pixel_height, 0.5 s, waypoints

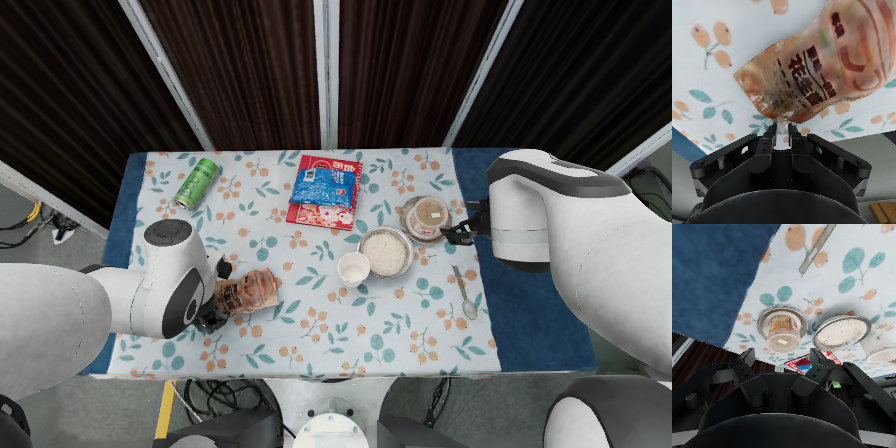R 278 752 337, -38 82 43, -75 0 -66, 85. L -284 837 112, -9 95 -31, 96 0 -27, 16. Camera 878, 1 92 39, 100 -1 0

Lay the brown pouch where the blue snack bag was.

R457218126500499500501 L204332032501506500484
